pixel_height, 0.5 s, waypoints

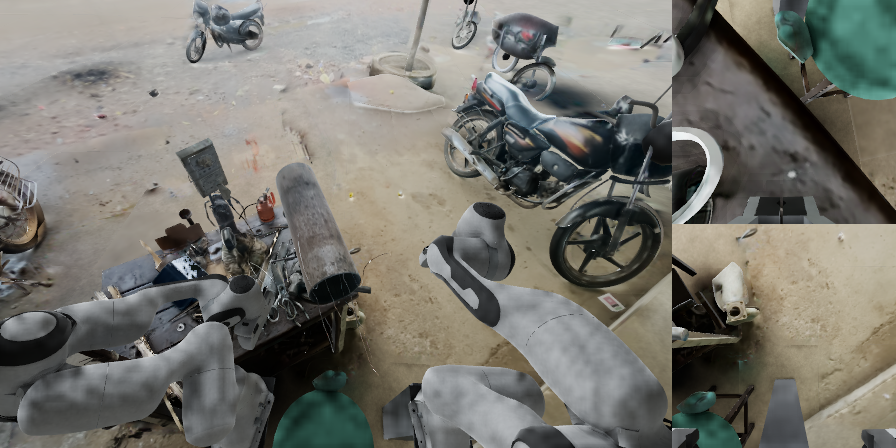R 347 765 422, -1 100 -1, 100 1 -7, 78. L -268 1030 340, 3 99 -11, -23 -10 -97, 1. Camera 1072, 0 78 62, 100 0 0

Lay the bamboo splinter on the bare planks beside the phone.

L262328046498502499499
